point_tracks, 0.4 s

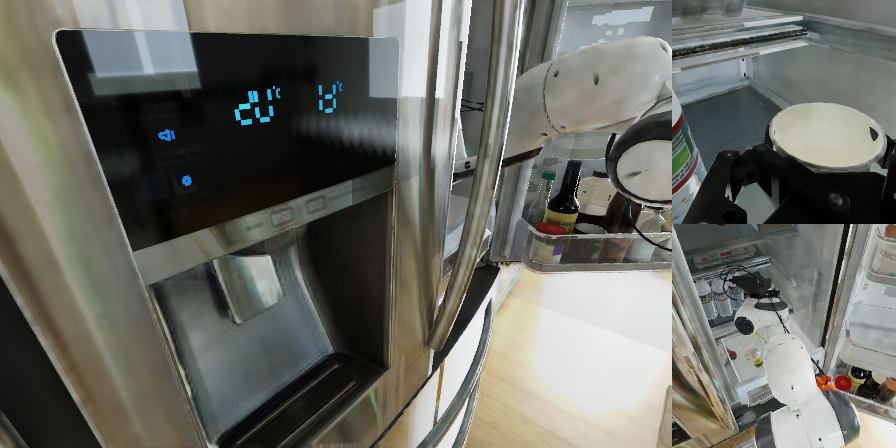R 84 -230 945, -19 -16 97, 98 -13 17, 80. Camera 497, -5 -90 -43
0: (377.8, 141.4, 0.828)
1: (348.2, 146.6, 0.936)
2: (381.4, 143.5, 0.953)

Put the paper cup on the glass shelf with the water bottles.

0: (376.5, 149.2, 0.829)
1: (346.9, 152.7, 0.937)
2: (380.1, 149.5, 0.954)
